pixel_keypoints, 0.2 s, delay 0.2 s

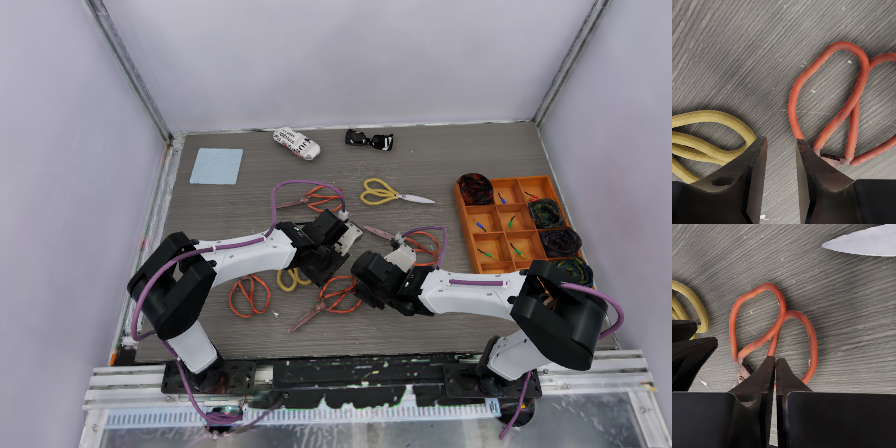R 51 153 962, -25 -5 97, 78 57 24, 0. L -32 126 987, 28 25 93, 71 60 -37, 24. Camera 955, -3 -51 -86

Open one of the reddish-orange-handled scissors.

R538615501515592499524601501 L474562495497579495488565494
